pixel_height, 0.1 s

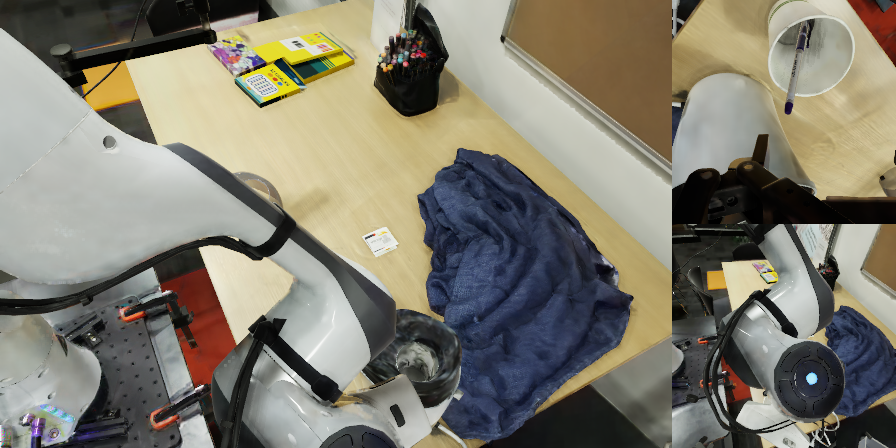R 0 695 220, -4 91 40, -93 -18 31, 88. Camera 904, 0 78 63, 100 0 0

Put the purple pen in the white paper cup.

done
